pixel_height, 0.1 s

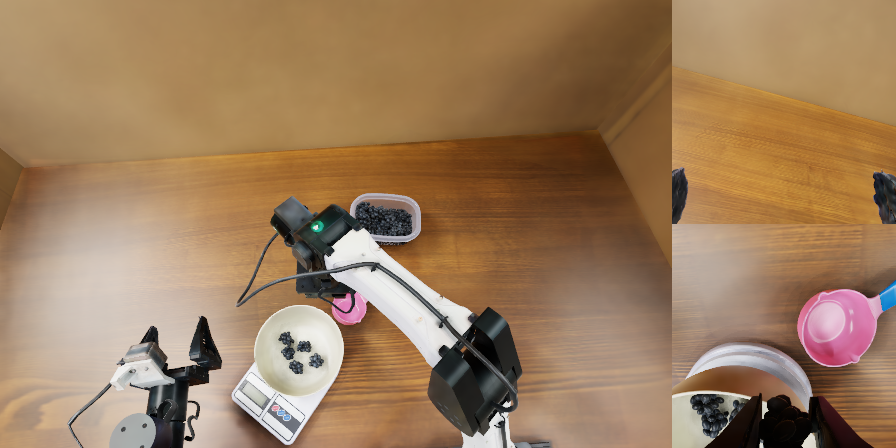R -24 716 241, -2 100 3, 100 2 0, 20. L -274 670 156, -10 8 99, 96 -25 12, 88. Camera 865, -1 88 47, 100 1 0

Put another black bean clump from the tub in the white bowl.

R319303156501502499499 L178329195500500500500
